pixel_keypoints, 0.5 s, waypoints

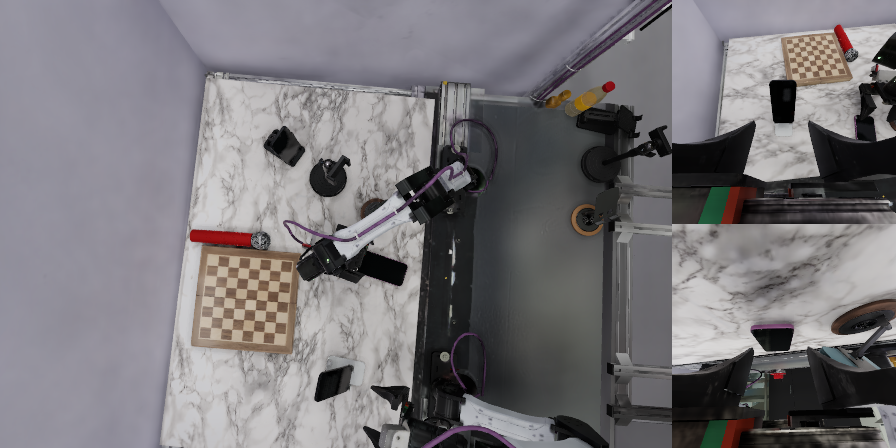R 80 98 1002, 27 13 95, 31 -95 4, 87. L 79 416 781, -91 -14 39, 19 -98 9, 87. Camera 1054, 0 -8 -100

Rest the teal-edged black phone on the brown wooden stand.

R517550497523583493534530497 L589807500539743500531812502
